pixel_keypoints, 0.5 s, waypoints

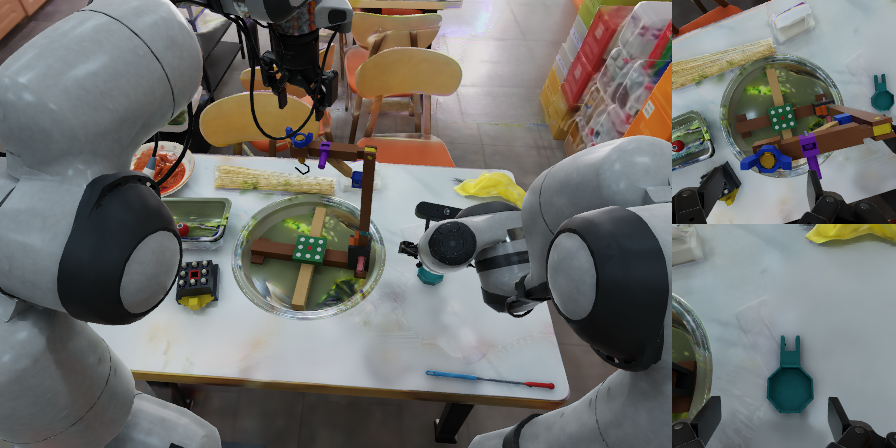R 221 74 1016, 12 12 98, 97 20 -15, 89. L -65 -212 824, -1 58 81, 90 36 -25, 74. Camera 952, 0 -63 -78

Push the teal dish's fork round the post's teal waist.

R603550537574549533622564531 L461245499488343498443320500
